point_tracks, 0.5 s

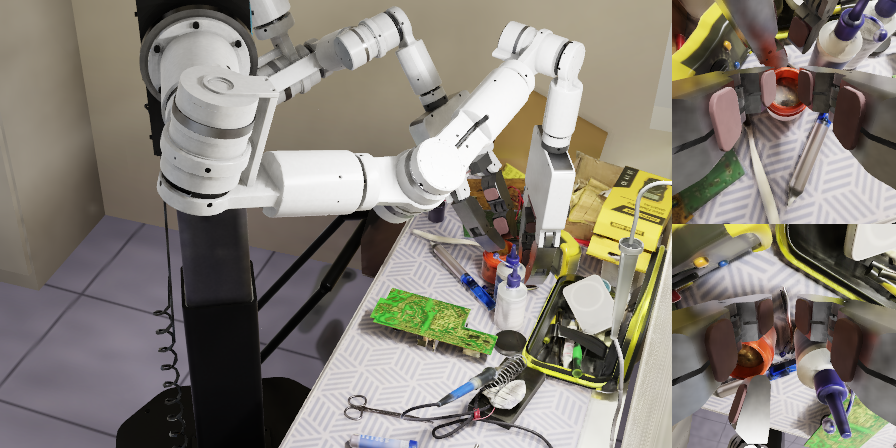R 362 91 2008, -4 79 61, 2 61 -79, 33. L 311 31 2019, 45 87 20, -61 47 -64, 35. Base. Camera 1310, 0 -80 -60
0: (540.2, 221.4, 1.936)
1: (528.2, 263.6, 2.030)
2: (532.8, 282.1, 1.987)
10: (474.8, 184.4, 1.995)
11: (494.8, 247.7, 2.002)
12: (509.8, 233.6, 2.037)
base: (0.000, 0.000, 0.000)

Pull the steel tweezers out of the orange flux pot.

0: (540.2, 224.7, 1.939)
1: (527.8, 266.7, 2.033)
2: (532.4, 285.0, 1.991)
10: (474.9, 184.4, 1.995)
11: (494.9, 247.6, 2.002)
12: (509.7, 233.7, 2.037)
base: (0.000, 0.000, -0.001)
